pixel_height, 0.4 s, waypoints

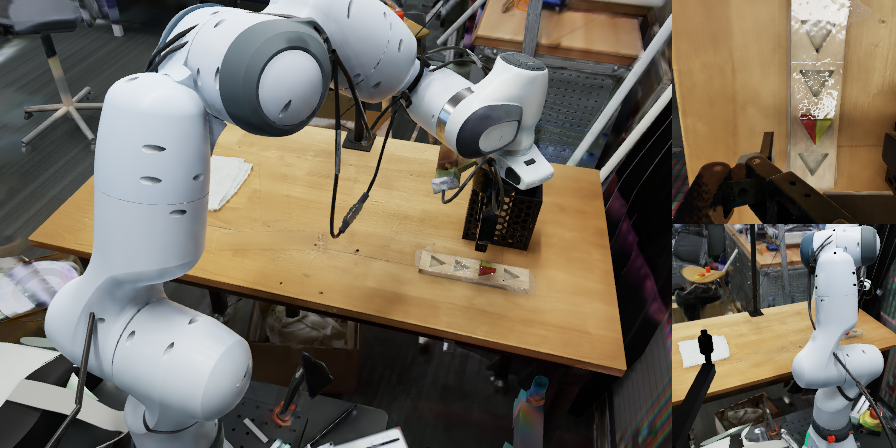R 276 697 760, 0 100 0, 26 0 97, 80. Camera 805, 0 66 75, 100 -1 0

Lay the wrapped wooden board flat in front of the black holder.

done
